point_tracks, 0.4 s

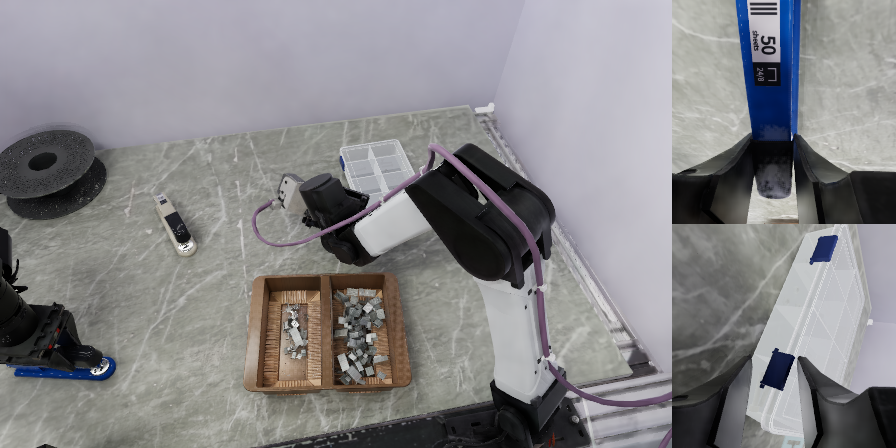R 29 -42 902, -4 -39 92, 35 -87 -35, 34. L -408 201 693, -7 63 77, 4 -77 64, 27. Camera 711, 0 -63 -77
0: (355.7, 227.0, 0.792)
1: (345.7, 214.9, 0.912)
2: (355.8, 190.5, 0.893)
10: (31.6, 319.3, 0.600)
11: (72.9, 342.0, 0.708)
12: (59.8, 371.9, 0.677)

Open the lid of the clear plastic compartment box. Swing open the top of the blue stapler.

0: (359.0, 209.6, 0.756)
1: (348.4, 199.9, 0.876)
2: (359.4, 174.7, 0.858)
10: (38.4, 323.8, 0.603)
11: (78.8, 348.3, 0.708)
12: (67.1, 374.2, 0.682)
